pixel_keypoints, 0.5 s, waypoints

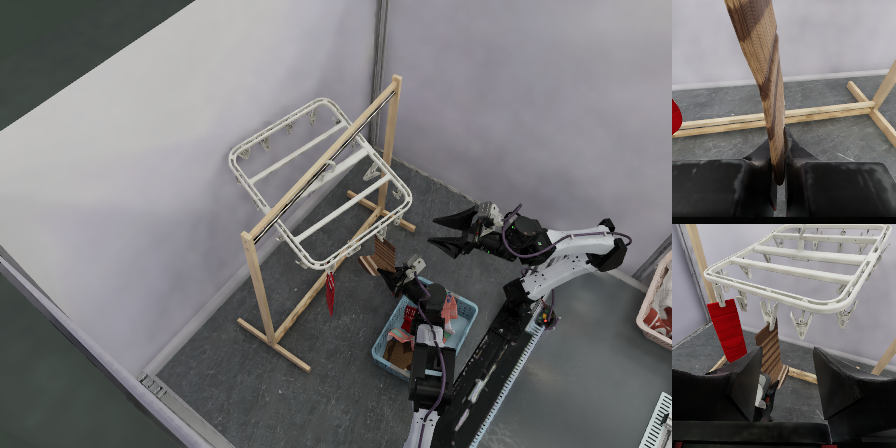R 249 14 1373, -94 -35 -2, 30 -82 49, 54. L 130 129 1570, -72 -62 32, 69 -60 41, 4. Camera 1563, 0 -56 -83

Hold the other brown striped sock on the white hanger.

R613565481565534500584502497 L578609500547566500544570502
